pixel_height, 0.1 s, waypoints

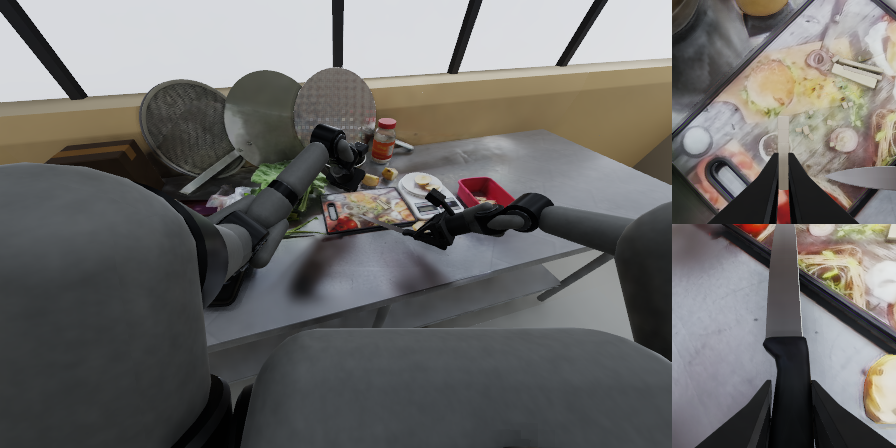R 243 475 413, -65 70 28, 57 21 79, 25. L 52 420 565, 30 85 43, 82 0 -57, 6. Base. Camera 523, 0 72 69, 100 0 0

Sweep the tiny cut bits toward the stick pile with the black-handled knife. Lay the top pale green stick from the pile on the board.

R419235047500500500475 L352188104500500499498 B500500501
